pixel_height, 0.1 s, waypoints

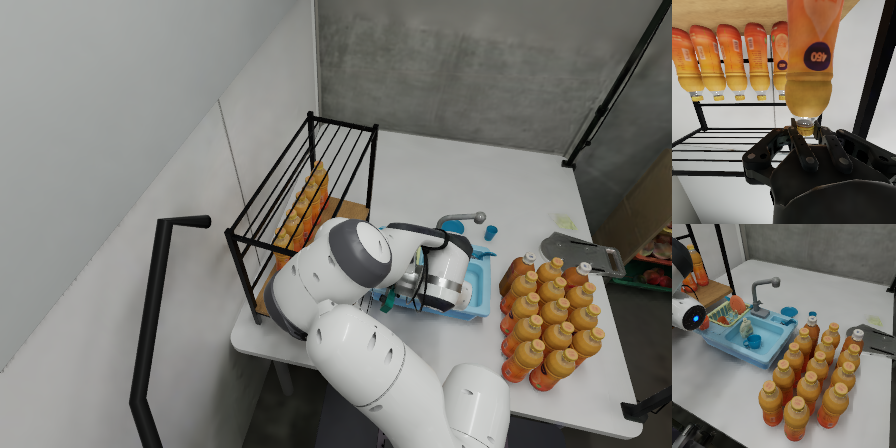R 1 829 598, -94 0 34, -34 -3 -94, 32. Camera 1152, 0 76 65, 100 0 0

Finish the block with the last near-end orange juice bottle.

R349260326504499501468
